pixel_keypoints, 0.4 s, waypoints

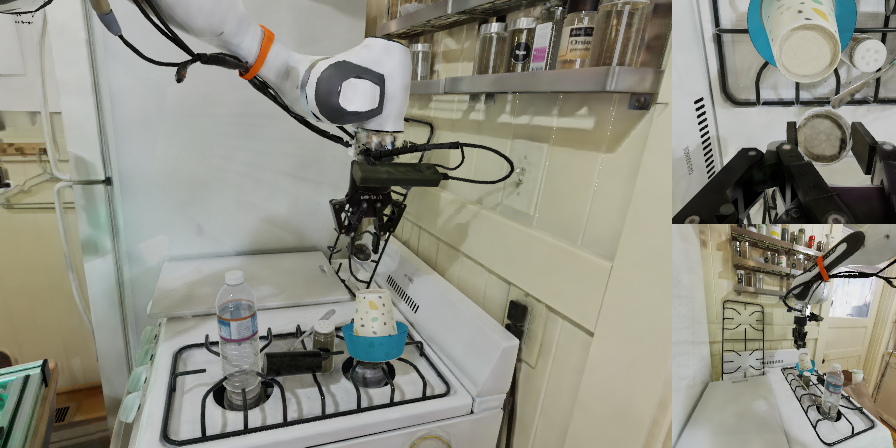R 50 44 723, -8 93 36, -96 2 -28, 42. Camera 486, 5 -95 -31

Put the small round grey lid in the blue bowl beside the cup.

R565475323554563374542564388
